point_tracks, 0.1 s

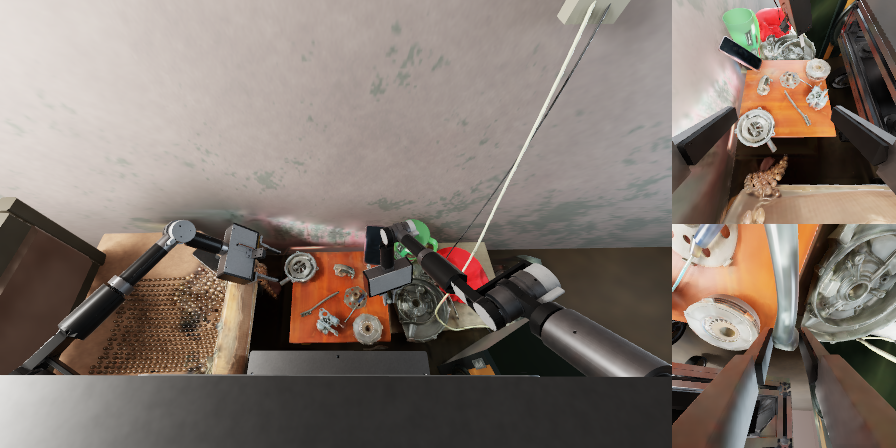R 182 264 996, 13 79 60, 94 -29 17, 20. L -186 126 882, 71 36 61, 1 86 -52, 82. Base. Camera 1083, -1 -52 -85
0: (388.0, 277.0, 0.923)
1: (383.4, 302.6, 0.992)
2: (394.1, 298.7, 0.999)
10: (239.0, 253.7, 0.809)
11: (273.3, 281.3, 0.856)
12: (276.5, 250.3, 0.908)
base: (0.000, 0.000, 0.000)

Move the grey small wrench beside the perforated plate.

0: (387.8, 277.4, 0.927)
1: (384.1, 302.6, 0.996)
2: (393.1, 299.3, 1.002)
10: (238.9, 253.8, 0.809)
11: (273.2, 281.3, 0.856)
12: (276.5, 250.3, 0.908)
